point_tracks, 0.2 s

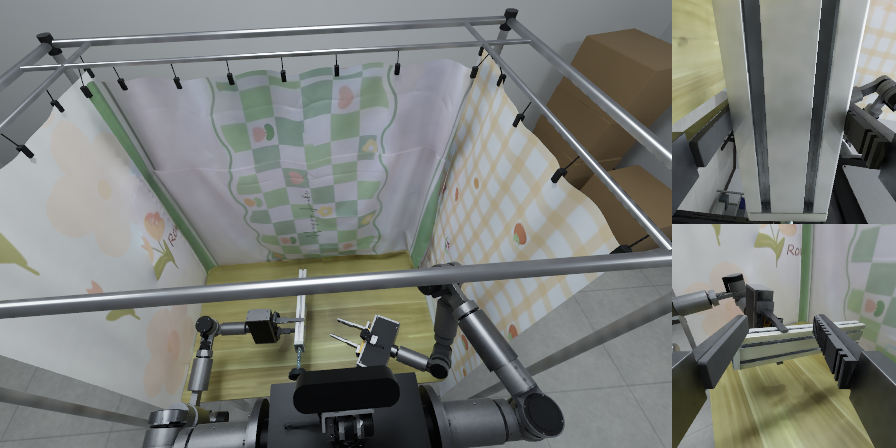R 7 327 947, -90 -24 37, 42 -71 57, 45. L -122 355 1067, 100 -5 2, -2 -74 -67, 61. Camera 1294, -2 -62 -79
0: (374.5, 343.3, 0.903)
1: (333.7, 338.3, 0.929)
2: (342.3, 319.4, 0.966)
10: (267.0, 326.8, 1.065)
11: (300.0, 318.9, 1.040)
12: (302.3, 330.8, 1.094)

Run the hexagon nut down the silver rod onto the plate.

0: (374.5, 343.4, 0.903)
1: (333.7, 338.4, 0.929)
2: (342.4, 319.4, 0.966)
10: (265.4, 328.1, 1.072)
11: (298.8, 325.0, 1.057)
12: (300.0, 325.6, 1.094)
